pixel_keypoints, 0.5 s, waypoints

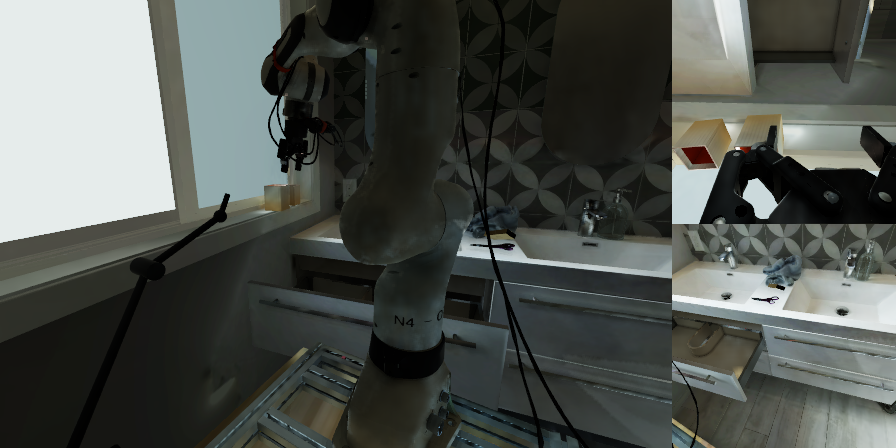R -148 -174 969, -16 94 32, -37 24 -90, 83. Camera 324, -1 -97 -23

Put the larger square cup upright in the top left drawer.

R454354528457409527441409518
